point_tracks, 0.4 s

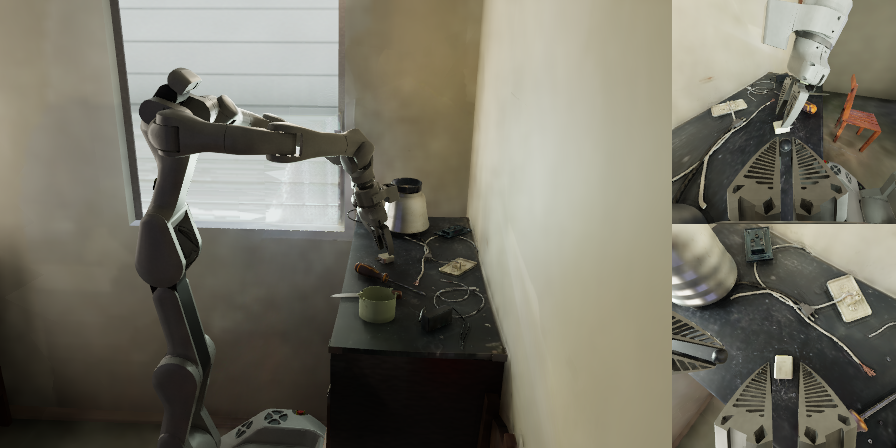R 162 79 2014, 29 83 47, 48 30 -82, 49. L 133 14 2106, 17 79 -59, -98 6 -20, 20. Camera 814, 0 -94 -34
0: (376.1, 217.6, 1.957)
1: (379.8, 244.8, 2.042)
2: (391.4, 251.8, 1.985)
10: (367.7, 201.3, 2.177)
11: (369.1, 228.4, 2.102)
12: (380.4, 227.7, 2.110)

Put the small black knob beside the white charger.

0: (374.9, 207.7, 1.906)
1: (378.8, 236.2, 1.990)
2: (390.0, 243.1, 1.935)
10: (367.0, 204.2, 2.120)
11: (373.0, 236.0, 2.071)
12: (379.6, 235.2, 2.079)
